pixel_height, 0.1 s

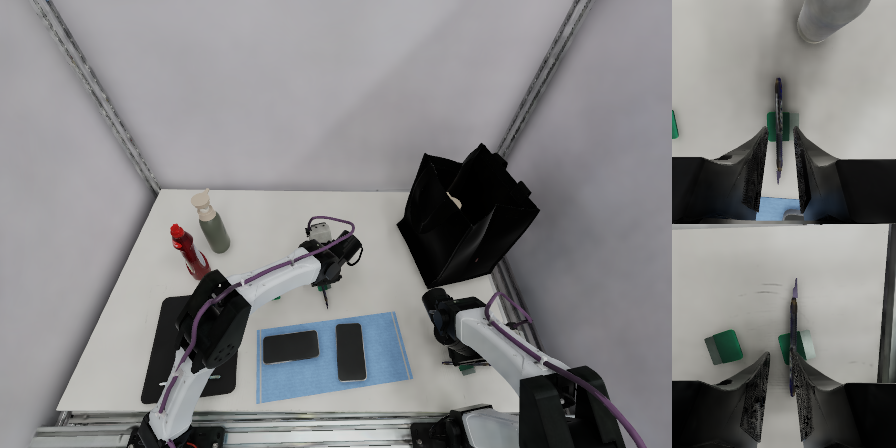R 342 798 230, 68 74 1, -2 3 -100, 24. L -24 801 442, -15 82 56, 97 -1 26, 23. Camera 842, 2 79 62, 100 -2 0

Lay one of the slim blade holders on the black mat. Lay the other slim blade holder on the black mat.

R471358040497500497501 L322276041500500500501
